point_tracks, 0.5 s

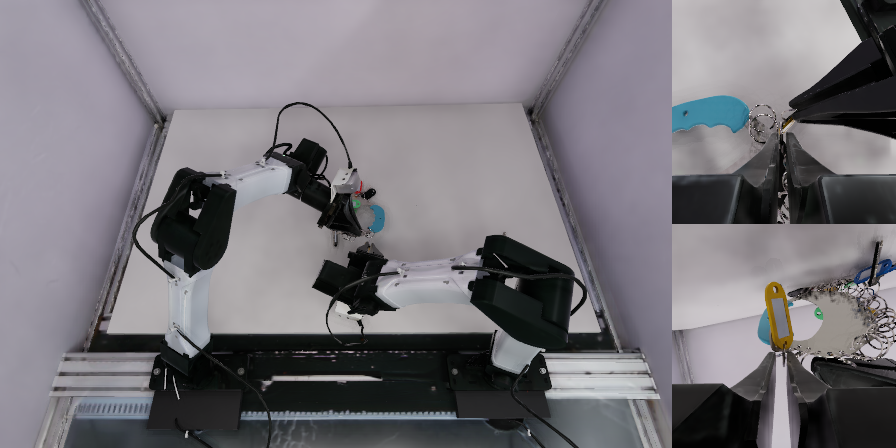R 71 60 854, 7 -24 97, -96 -28 0, 3. L 48 9 856, 88 47 7, -32 70 -64, 2. Camera 853, -3 -49 -87
0: (368.0, 269.0, 0.738)
1: (372.2, 251.8, 0.854)
2: (362.4, 248.9, 0.854)
10: (310.4, 203.2, 0.848)
11: (355.7, 231.4, 0.849)
12: (358.4, 224.6, 0.863)

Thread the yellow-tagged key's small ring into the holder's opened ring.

0: (367.4, 272.0, 0.737)
1: (372.6, 247.3, 0.848)
2: (364.0, 244.9, 0.848)
10: (308.5, 207.8, 0.858)
11: (353.1, 236.0, 0.854)
12: (355.4, 230.8, 0.869)
